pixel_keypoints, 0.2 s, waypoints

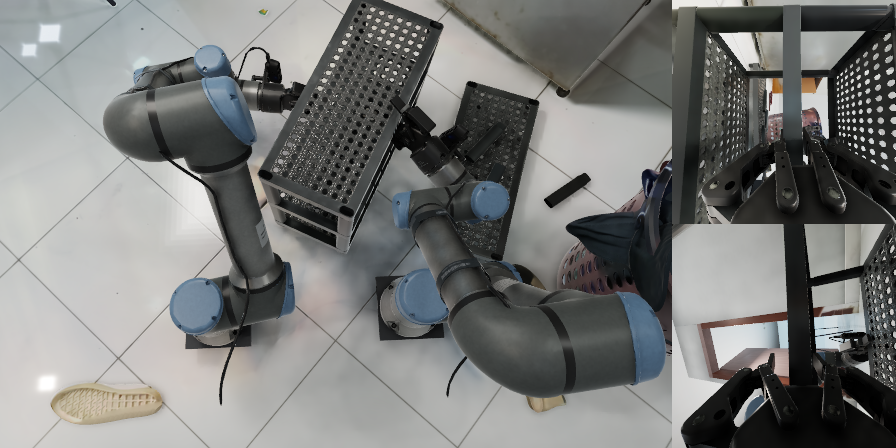R 113 -256 1020, -66 -74 -13, -32 12 94, 61. L -22 -309 1212, 99 10 -2, 1 -28 -96, 27. Camera 1273, 1 -28 -96

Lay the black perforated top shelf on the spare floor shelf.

R586389498559316499544336499 L445314500492318511492324490
